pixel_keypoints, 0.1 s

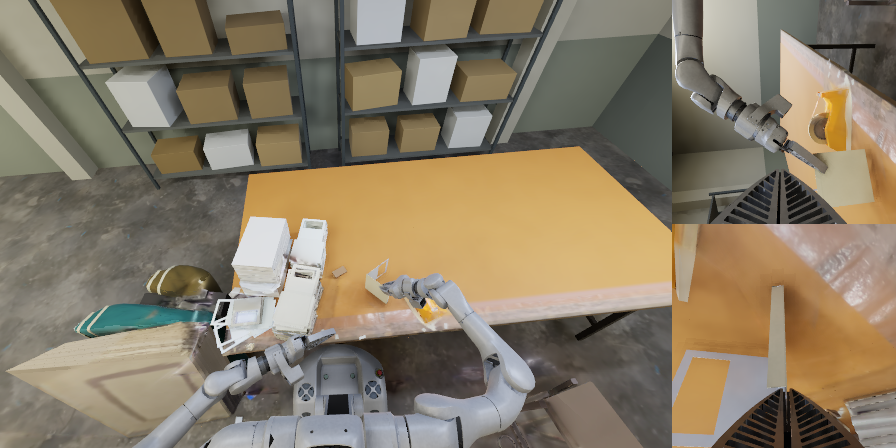R 210 287 1310, -44 19 88, -67 58 -46, 1. L -16 392 1049, 88 -28 39, -11 67 74, 0. Camera 1333, -3 -64 -77

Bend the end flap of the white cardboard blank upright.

R563597504547595502546597506 L465683500495663500496660500
